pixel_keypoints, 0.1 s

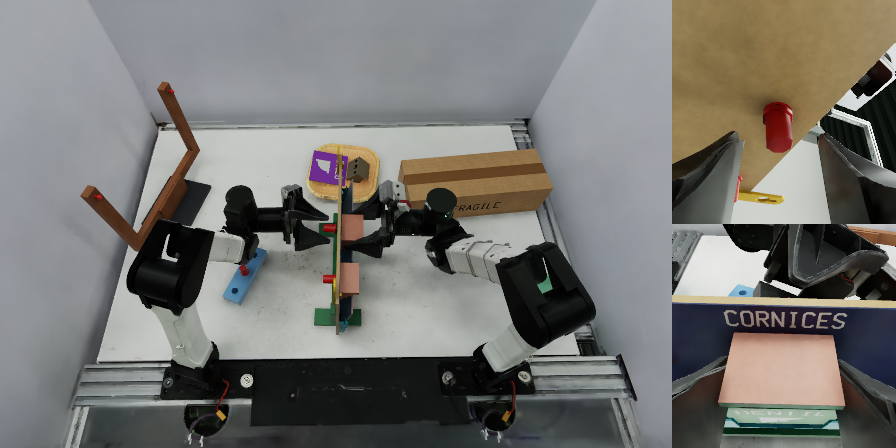R 33 13 888, -100 -1 3, 3 -86 50, 64. L -28 8 891, 100 -1 0, -1 -84 -54, 55. Camera 959, -2 -51 -86

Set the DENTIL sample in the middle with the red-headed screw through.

R570510500515522512515497489 L433508500487483497488530502
